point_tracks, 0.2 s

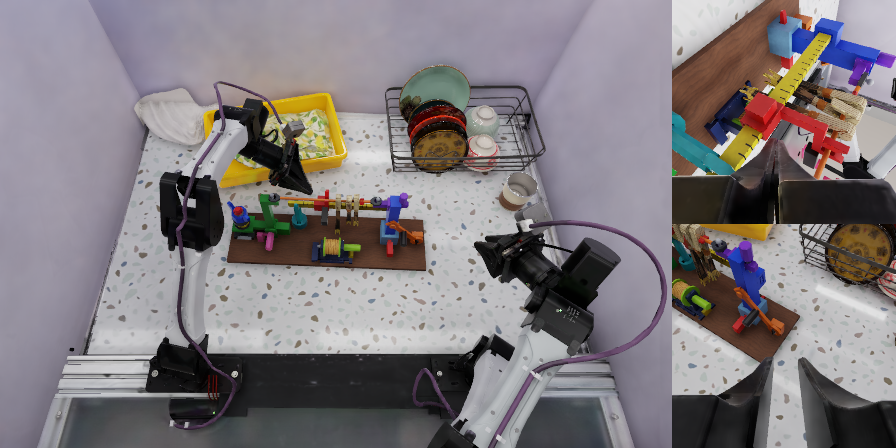R 284 33 805, -47 -61 64, 87 -44 22, 20. L -66 -84 991, 84 39 38, 51 -36 -78, 0. Camera 966, 1 -49 -87
0: (532.9, 284.9, 0.727)
1: (476.3, 245.7, 0.800)
2: (492.8, 236.4, 0.809)
10: (261.8, 165.6, 0.946)
11: (310.0, 186.3, 0.984)
12: (306.1, 189.9, 0.999)

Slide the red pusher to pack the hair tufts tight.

0: (534.2, 290.6, 0.727)
1: (477.5, 249.7, 0.797)
2: (493.7, 240.7, 0.807)
10: (263.6, 168.0, 0.943)
11: (312.9, 187.5, 0.976)
12: (309.3, 191.2, 0.992)
